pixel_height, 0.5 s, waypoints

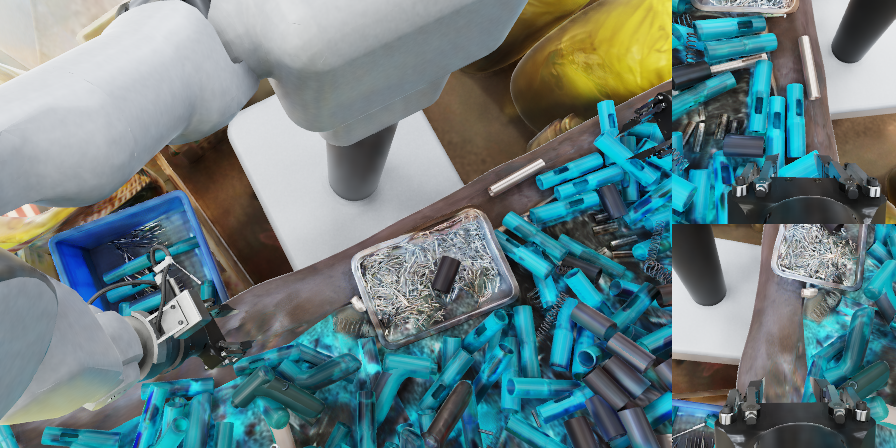R -142 844 -20, 36 93 8, 54 -14 -83, 51. L 476 861 272, -24 97 -9, -36 0 93, 39. Camera 973, 0 99 16, 100 0 0

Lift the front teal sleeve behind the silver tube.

R243327130500500500501 L600155086500498500501
